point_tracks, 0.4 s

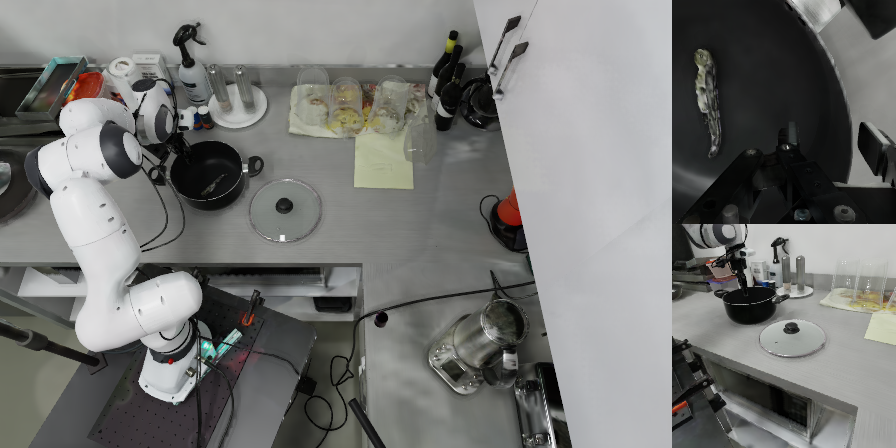R -523 -230 1520, 3 47 88, -79 -53 31, 48. Camera 1332, 0 -45 -89
0: (172.6, 135.1, 1.414)
1: (191.9, 162.3, 1.509)
2: (178.5, 152.9, 1.530)

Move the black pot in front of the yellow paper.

0: (173.1, 134.8, 1.421)
1: (191.1, 161.7, 1.519)
2: (177.7, 151.7, 1.538)
